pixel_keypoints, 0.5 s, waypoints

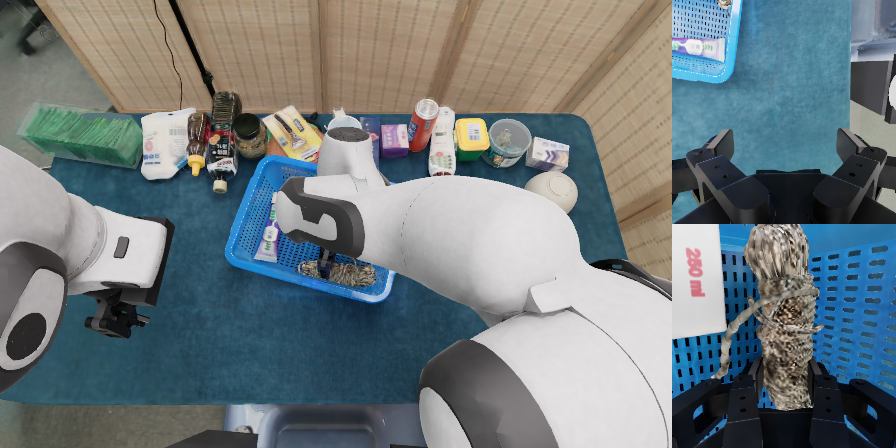R -19 90 834, -12 72 69, -22 65 -72, 34. L -262 88 535, 0 37 93, -7 93 -37, 85. Camera 843, 0 -37 -93

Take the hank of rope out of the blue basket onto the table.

R500490435495547430492558458
